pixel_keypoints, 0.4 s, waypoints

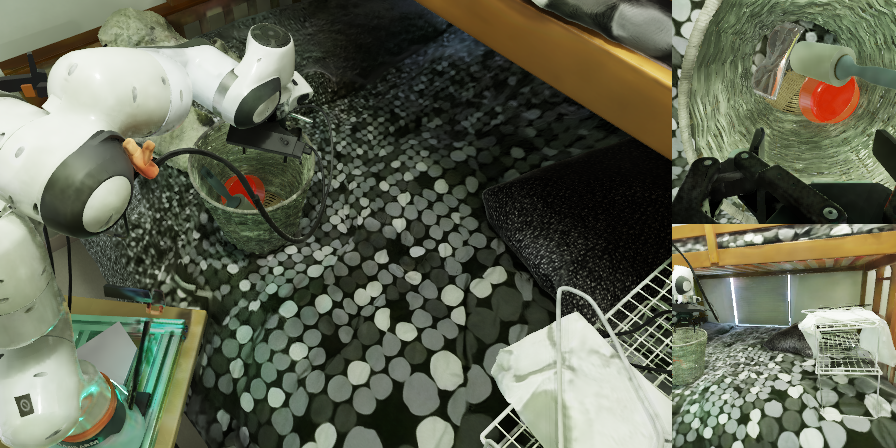R -155 -151 1196, -14 48 87, -98 -20 -4, 87. Camera 1134, 0 -62 -78

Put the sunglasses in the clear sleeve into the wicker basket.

R427315446454382449402366452
